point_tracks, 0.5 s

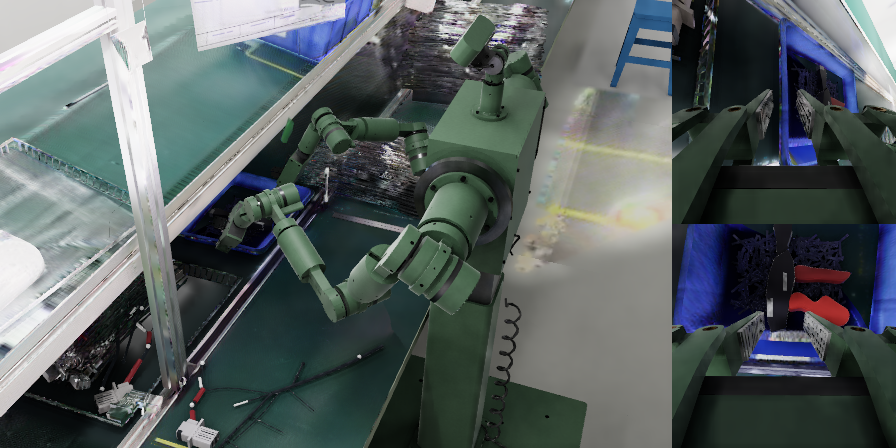R -179 -41 2192, -42 66 62, 33 -52 79, 50. L -295 36 2063, -32 20 93, 31 -90 30, 30. Camera 1273, 0 -83 -56
0: (288.7, 179.2, 2.118)
1: (267.0, 215.7, 2.164)
2: (276.9, 203.1, 2.219)
10: (232.9, 228.7, 1.952)
11: (227.3, 229.1, 2.070)
12: (220.5, 246.3, 2.055)

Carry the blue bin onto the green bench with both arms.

0: (300.5, 153.0, 2.210)
1: (274.6, 186.3, 2.244)
2: (284.1, 180.1, 2.297)
10: (232.9, 228.8, 1.952)
11: (227.2, 229.3, 2.070)
12: (220.5, 246.3, 2.055)
